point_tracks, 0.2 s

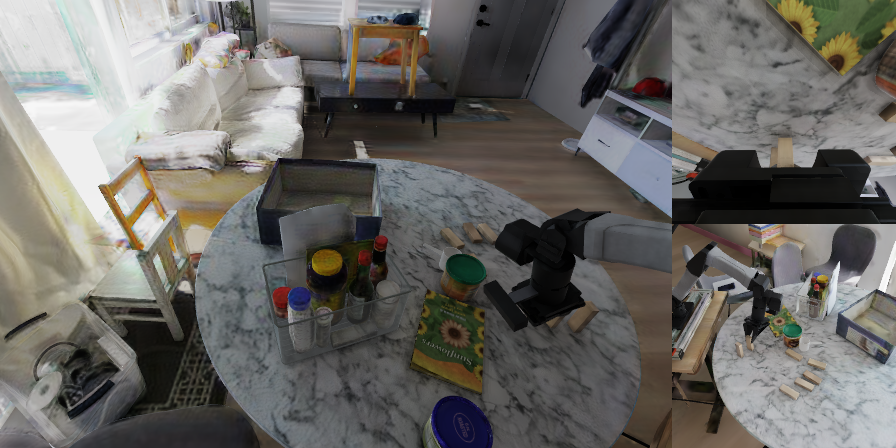R 458 168 662, 31 67 67, -25 -62 74, 23. Camera 587, 5 -78 -62
0: (571.9, 273.0, 0.581)
1: (569.9, 315.8, 0.646)
2: (553.8, 298.7, 0.678)

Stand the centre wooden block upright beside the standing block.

0: (571.8, 274.1, 0.585)
1: (569.5, 315.2, 0.651)
2: (555.5, 300.5, 0.679)
